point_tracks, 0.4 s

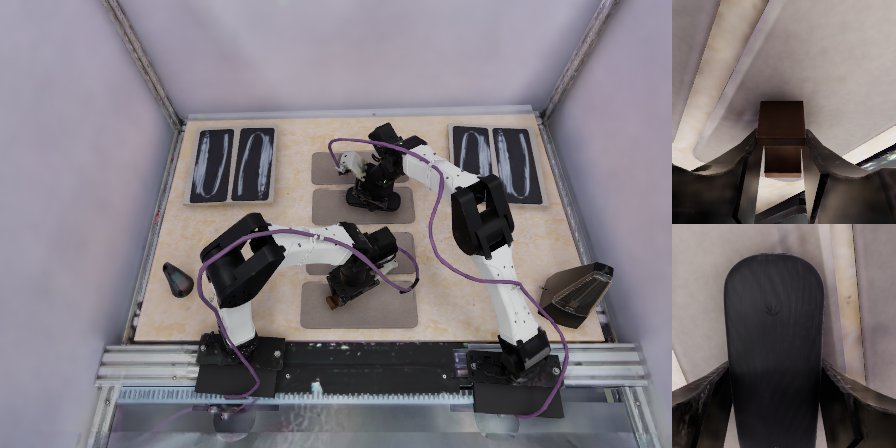R 98 -71 1139, -46 35 82, 20 -86 48, 57. L 12 176 1005, 4 49 87, 52 74 -43, 27. Camera 984, -4 -49 -87
0: (396.5, 179.4, 1.041)
1: (369.3, 210.1, 1.121)
2: (373.6, 187.0, 1.158)
10: (339.4, 277.9, 0.900)
11: (346.0, 304.2, 0.994)
12: (335.8, 288.4, 1.015)

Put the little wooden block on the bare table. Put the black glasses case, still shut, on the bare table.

0: (403.2, 172.4, 1.000)
1: (375.0, 202.8, 1.084)
2: (378.7, 182.6, 1.114)
10: (326.7, 267.9, 0.858)
11: (332.5, 294.6, 0.955)
12: (324.2, 283.1, 0.969)
